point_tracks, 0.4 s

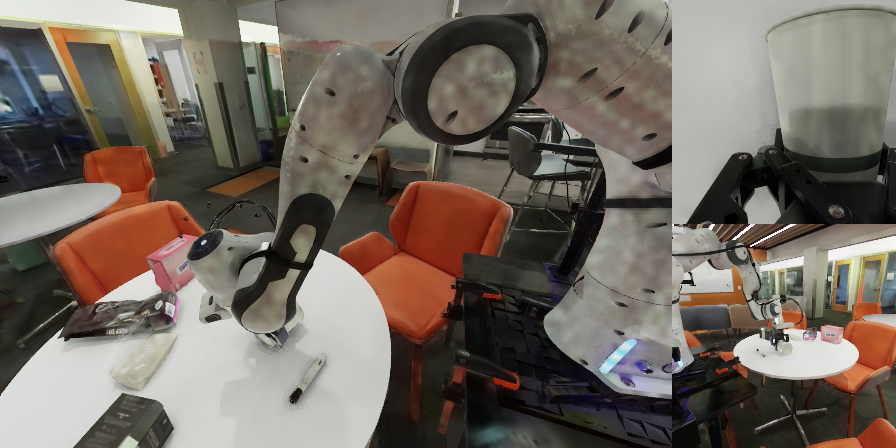R -163 285 680, 17 73 66, 84 25 -49, 69. Camera 587, -4 -88 -48
0: (253.9, 312.2, 0.601)
1: (259.2, 328.9, 0.702)
2: (284.6, 344.7, 0.659)

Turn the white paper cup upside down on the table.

0: (271.6, 287.9, 0.614)
1: (264.7, 318.8, 0.689)
2: (291.3, 333.5, 0.646)
